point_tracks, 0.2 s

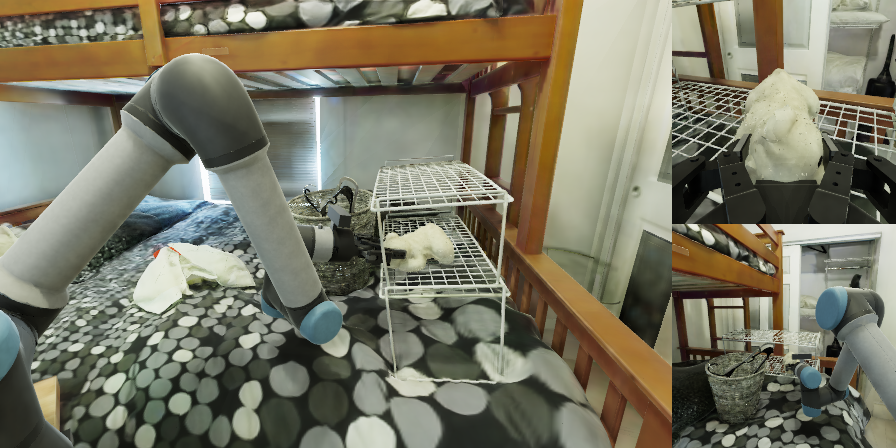R 131 57 779, 95 9 30, 27 28 -92, 57. Camera 502, -2 -96 -30
0: (343.9, 245.4, 0.743)
1: (386.5, 243.2, 0.814)
2: (400.7, 254.9, 0.743)

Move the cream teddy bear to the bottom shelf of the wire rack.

0: (343.9, 246.7, 0.743)
1: (389.9, 247.3, 0.797)
2: (396.7, 252.9, 0.763)
